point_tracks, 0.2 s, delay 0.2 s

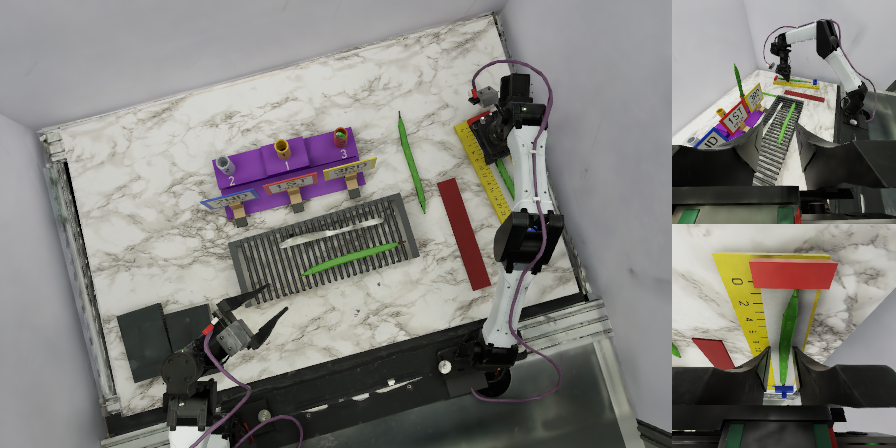R 376 -164 1339, -3 5 100, 90 -44 4, 36. L -115 140 1035, 79 -61 7, 62 78 -9, 49. Camera 1342, 0 -11 -99
0: (512.0, 145.2, 1.219)
1: (484.5, 159.7, 1.338)
2: (505.4, 149.4, 1.340)
10: (220.9, 341.7, 1.027)
11: (284.9, 315.4, 1.032)
12: (262.0, 285.5, 1.039)

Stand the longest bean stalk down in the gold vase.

0: (512.5, 145.6, 1.218)
1: (491.2, 156.3, 1.338)
2: (498.7, 152.6, 1.339)
10: (221.0, 341.6, 1.027)
11: (285.2, 315.7, 1.032)
12: (261.8, 285.2, 1.039)
